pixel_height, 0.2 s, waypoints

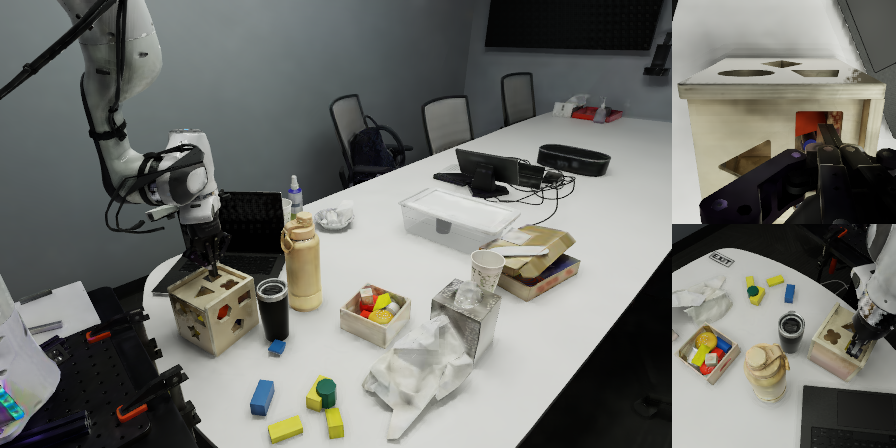R -311 530 809, 0 100 0, 56 0 83, 0. Camera 675, -1 45 89, 100 2 0

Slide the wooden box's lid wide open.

R210280126499500500500
